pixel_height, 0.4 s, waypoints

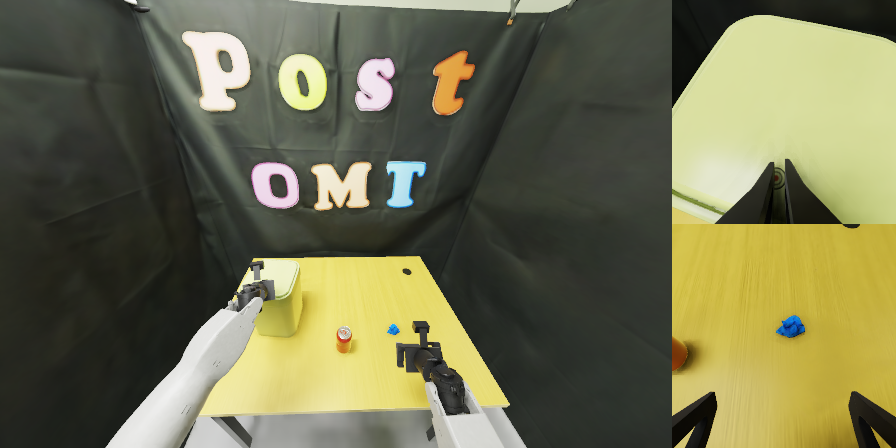R 258 678 330, 0 65 76, 100 0 0, 90. L -273 586 495, -17 62 77, 98 0 21, 7. Base. Camera 894, 0 52 86, 100 -1 0

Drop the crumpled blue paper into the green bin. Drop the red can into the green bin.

R405332183492495501499 L261296327498501501520 B500500500
